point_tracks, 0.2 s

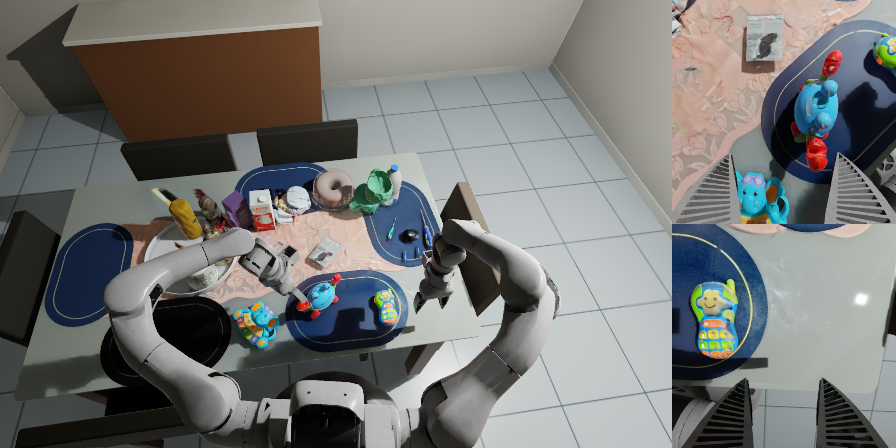R 313 280 1313, 3 65 76, 98 -16 10, 80. L -155 221 1303, 13 42 90, 81 48 -34, 116. Camera 1380, -1 -56 -83
0: (434.9, 288.5, 1.221)
1: (414.7, 309.8, 1.307)
2: (443.1, 304.4, 1.318)
10: (280.3, 280.0, 1.195)
11: (305.4, 301.5, 1.280)
12: (274.3, 279.5, 1.326)

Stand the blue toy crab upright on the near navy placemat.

0: (434.9, 288.5, 1.221)
1: (414.4, 309.8, 1.307)
2: (443.3, 304.3, 1.318)
10: (276.0, 279.2, 1.189)
11: (301.7, 300.1, 1.277)
12: (269.3, 279.1, 1.320)
